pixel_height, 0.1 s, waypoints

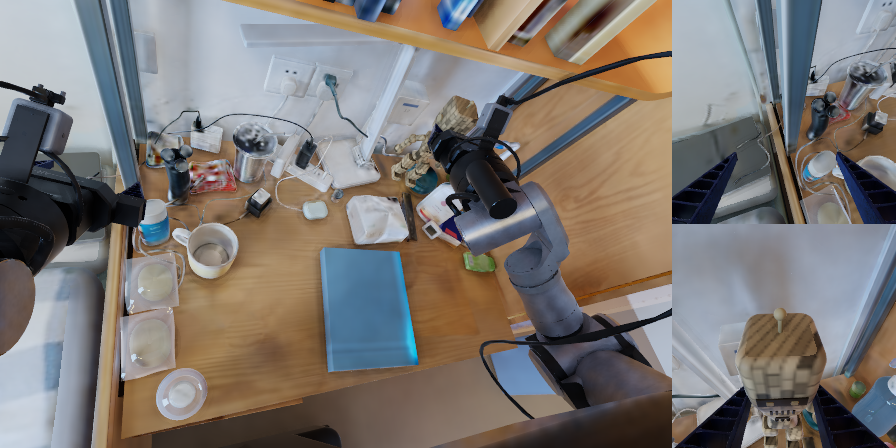R 411 436 495, 9 31 95, 100 -1 -9, 55. L -166 481 273, 7 58 81, 100 0 -9, 103. Camera 696, 32 83 45, 93 -36 0

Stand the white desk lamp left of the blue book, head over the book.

R448134265500498500459
